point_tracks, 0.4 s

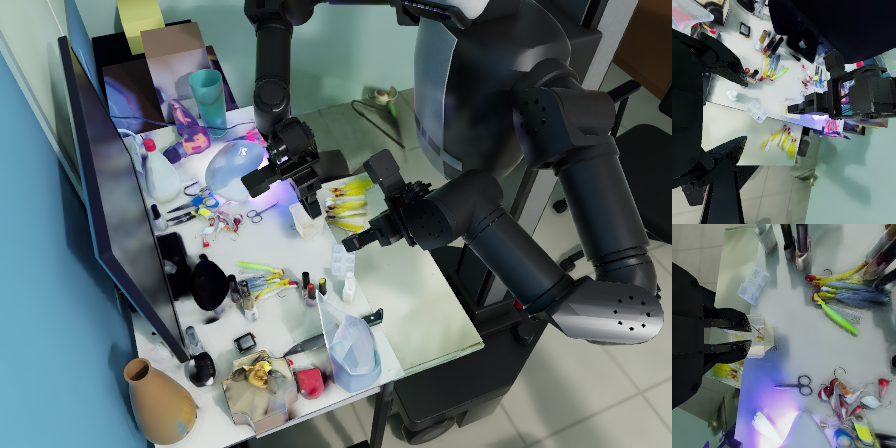R -60 -24 1305, 12 57 81, -52 -66 54, 15. L 58 16 1108, -37 12 92, 80 -46 38, 92. Camera 1047, 0 -64 -77
0: (303.5, 183.1, 1.207)
1: (315.3, 218.8, 1.295)
2: (308.3, 209.6, 1.314)
10: (390.5, 224.8, 0.998)
11: (384.5, 219.7, 1.130)
12: (342.4, 244.5, 1.087)

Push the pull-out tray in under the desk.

0: (303.4, 179.8, 1.201)
1: (315.0, 215.7, 1.289)
2: (308.3, 206.8, 1.307)
10: (390.6, 224.8, 0.998)
11: (384.6, 219.7, 1.130)
12: (342.4, 244.5, 1.087)
